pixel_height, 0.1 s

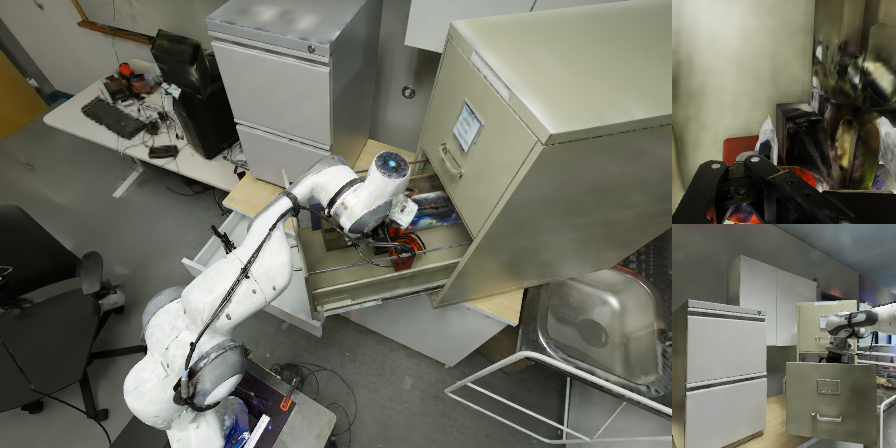R 97 802 537, -1 97 23, -22 -22 95, 72. Camera 1116, 0 82 57, 100 0 0

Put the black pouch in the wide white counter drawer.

R375232296502499501501
